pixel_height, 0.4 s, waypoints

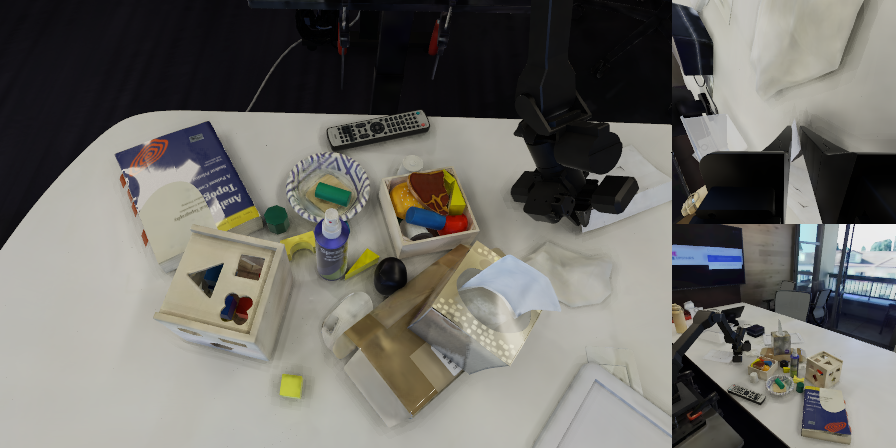R 424 658 340, 56 72 -41, -51 69 52, 7. Camera 693, 0 89 45, 100 0 0

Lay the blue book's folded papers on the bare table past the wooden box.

R581221034500500500493
